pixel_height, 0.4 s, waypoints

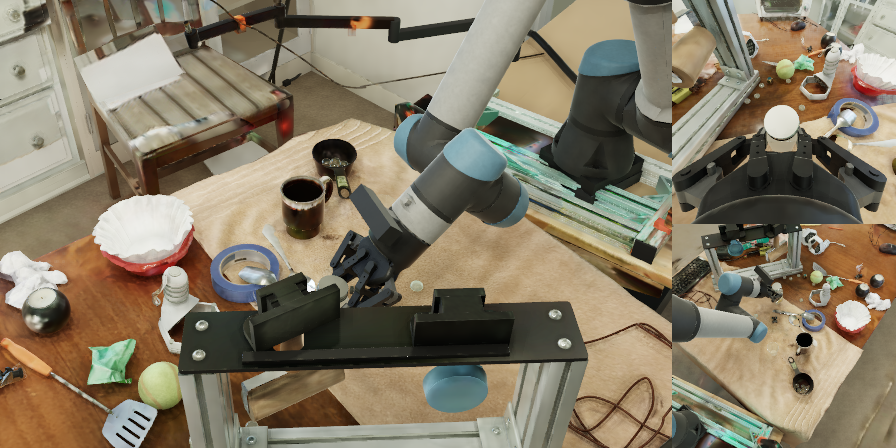R 2 816 749, -65 71 -27, -39 0 92, 38. Camera 910, 0 67 75, 100 0 0

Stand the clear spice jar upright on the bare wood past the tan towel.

R266336092500482500462
